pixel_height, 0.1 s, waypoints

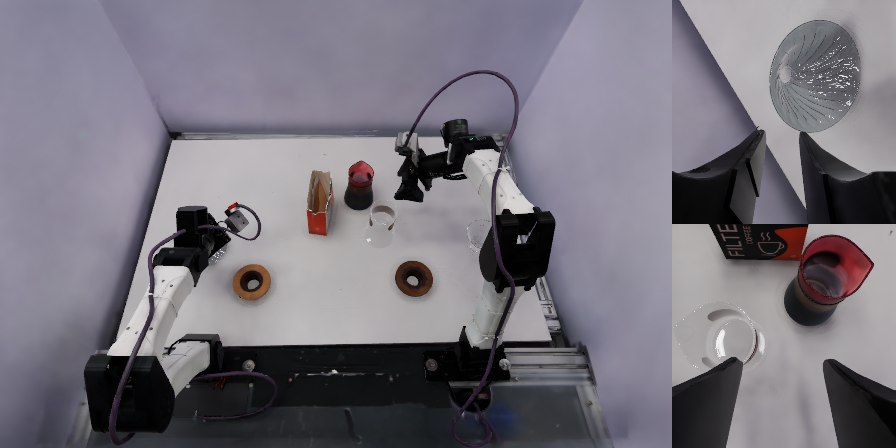R 166 773 586, -80 57 18, 18 -6 98, 65. L -348 827 441, -18 72 67, 60 62 -51, 26. Camera 953, 0 86 51, 100 0 0

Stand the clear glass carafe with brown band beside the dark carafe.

R408191188501492506515 L199233127505507498501
